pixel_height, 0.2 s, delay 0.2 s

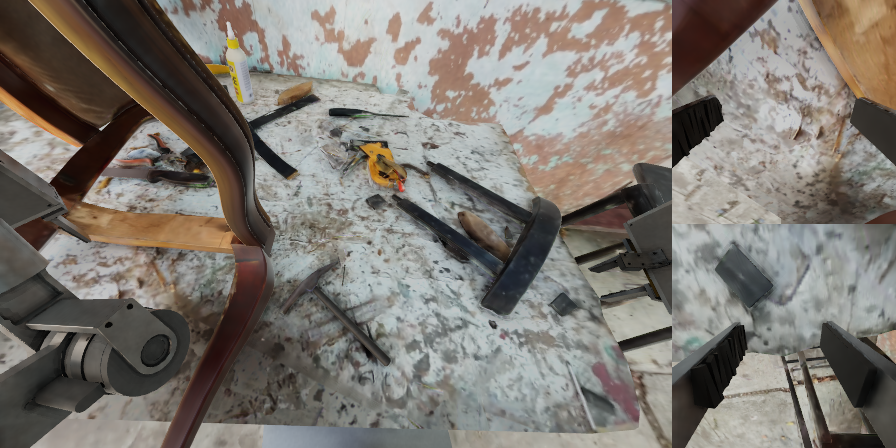R 563 415 154, 0 100 1, 21 -1 98, 53. L -432 383 162, -2 100 4, 72 -1 70, 96. Camera 482, 7 84 53, 100 -8 0

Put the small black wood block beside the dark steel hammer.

R592294061499439500499 L044254099500500500499
